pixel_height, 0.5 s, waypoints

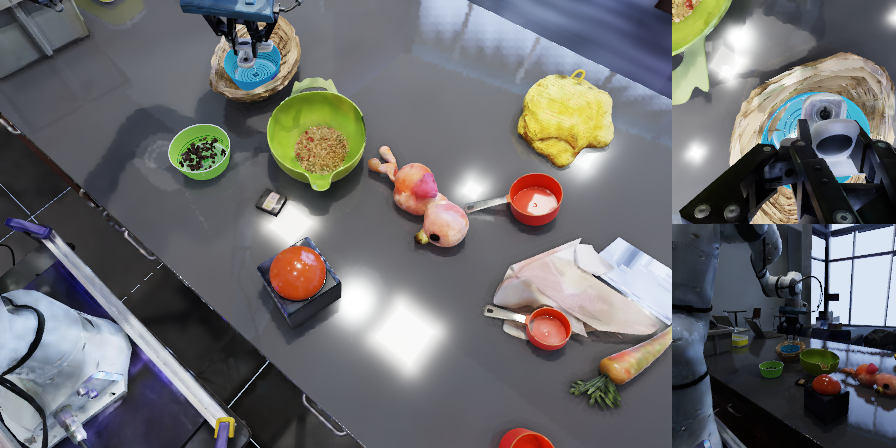R -176 578 665, -7 100 2, -99 -7 11, 32. Camera 723, -1 89 45, 100 1 0

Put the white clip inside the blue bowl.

R246047127498508497468
